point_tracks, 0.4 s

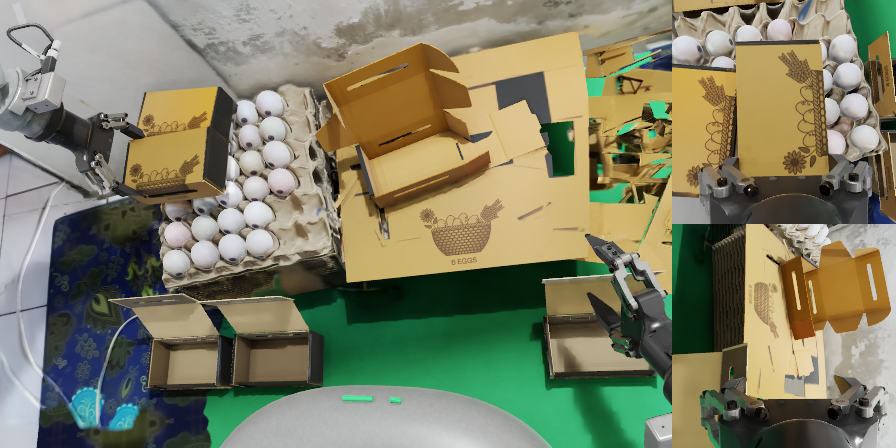R 307 52 704, -22 -54 81, -27 -77 -58, 97. L -303 -87 931, 50 31 81, -3 94 -34, 88. Camera 1006, -32 -33 -89
0: (656.0, 336.0, 0.606)
1: (590.6, 300.3, 0.737)
2: (588.6, 230.5, 0.670)
10: (82.5, 137.6, 0.834)
11: (141.5, 201.0, 0.913)
12: (151.1, 140.0, 0.949)

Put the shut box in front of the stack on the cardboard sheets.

0: (656.1, 336.0, 0.606)
1: (590.6, 300.3, 0.738)
2: (588.6, 230.5, 0.670)
10: (88.9, 145.2, 0.782)
11: (151.2, 210.7, 0.862)
12: (160.7, 147.5, 0.897)
